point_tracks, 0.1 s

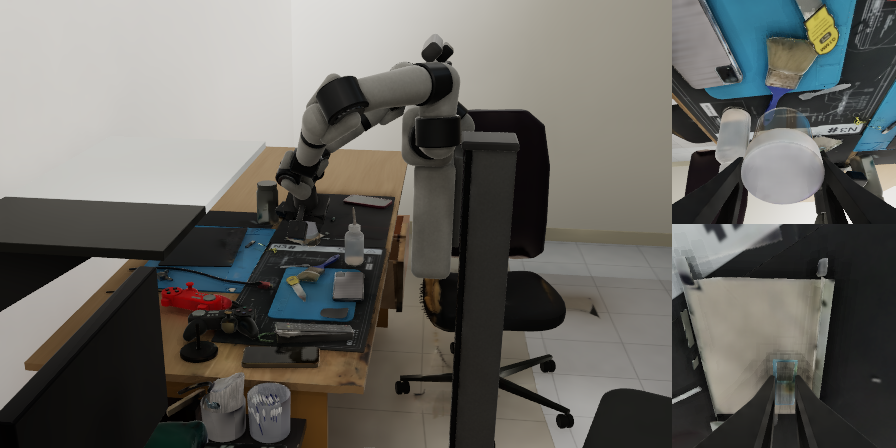R -91 19 2319, 1 94 34, -79 -21 58, 13. L -65 8 1932, 7 65 76, -98 -11 19, 49. Camera 824, 0 -94 -34
0: (304.7, 192.0, 2.278)
1: (309.7, 231.5, 2.310)
2: (301.4, 229.2, 2.329)
10: (304.9, 194.3, 1.841)
11: (296.3, 225.5, 1.938)
12: (323.1, 228.7, 1.926)

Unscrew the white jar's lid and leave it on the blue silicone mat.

0: (304.6, 192.0, 2.278)
1: (309.2, 231.4, 2.311)
2: (301.8, 229.4, 2.328)
10: (304.5, 193.6, 1.841)
11: (296.5, 224.5, 1.938)
12: (321.9, 227.7, 1.926)
